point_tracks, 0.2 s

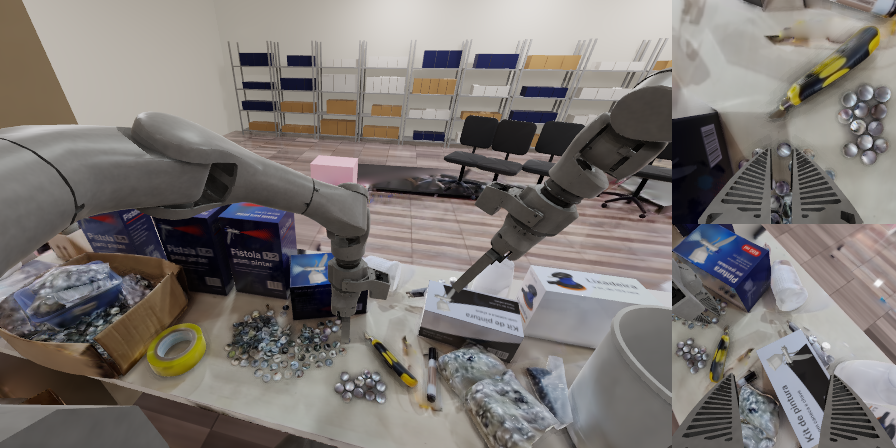R 312 114 621, -23 67 70, 76 -32 56, 119. L 25 286 712, -1 86 51, -7 51 -86, 27. Base. Camera 635, 1 -86 -51
0: (507.6, 240.9, 0.536)
1: (456.5, 287.7, 0.582)
2: (485.9, 261.7, 0.660)
10: (347.0, 300.1, 0.651)
11: (345.3, 340.7, 0.692)
12: (346.1, 325.5, 0.732)
base: (0.000, 0.000, 0.000)

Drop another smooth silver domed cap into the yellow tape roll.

0: (507.5, 241.0, 0.536)
1: (456.4, 287.7, 0.582)
2: (485.9, 261.7, 0.660)
10: (347.4, 301.1, 0.651)
11: (345.7, 342.0, 0.691)
12: (346.5, 326.0, 0.733)
base: (0.000, 0.000, -0.001)
